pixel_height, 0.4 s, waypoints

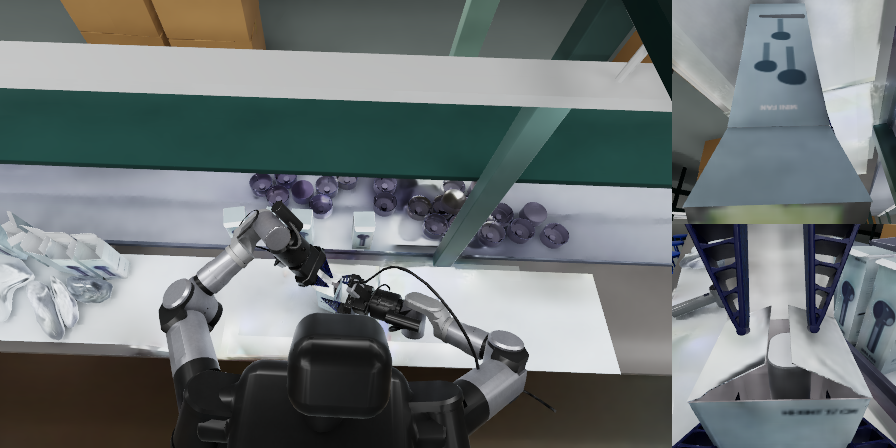R -11 1177 388, -90 25 37, 38 0 93, 68. L -11 1104 388, 49 85 -19, 37 -1 93, 29. Camera 1304, 1 89 47, 100 -1 0

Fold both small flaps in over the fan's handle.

R328289127500500500496 L323277217500500500499
